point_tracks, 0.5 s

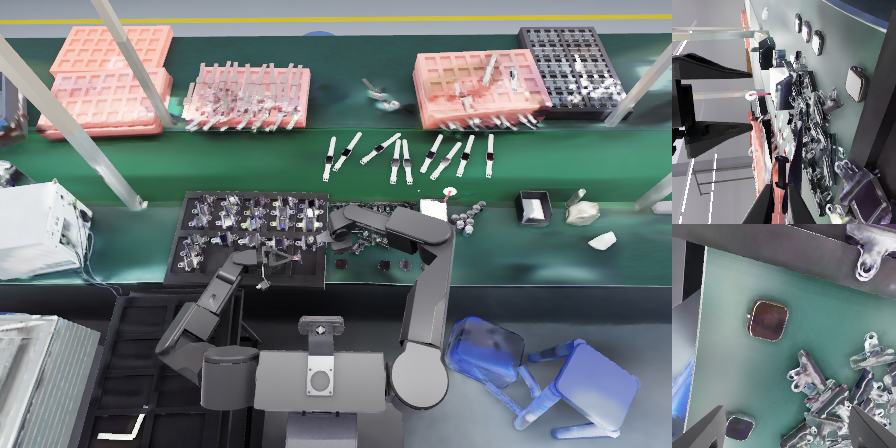R 11 71 1320, 1 43 90, -25 -87 42, 62. L -163 121 1314, 97 -5 22, -16 49 86, 8. Camera 1352, -2 -47 -88
0: (338.9, 230.1, 1.211)
1: (342.2, 255.1, 1.302)
2: (336.2, 233.9, 1.337)
10: (253.5, 261.5, 1.287)
11: (288.7, 260.5, 1.325)
12: (289.2, 257.2, 1.302)

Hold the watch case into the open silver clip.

0: (340.8, 243.2, 1.268)
1: (341.0, 268.2, 1.354)
2: (341.5, 246.8, 1.394)
10: (252.6, 261.2, 1.287)
11: (288.0, 259.3, 1.321)
12: (288.2, 257.0, 1.304)
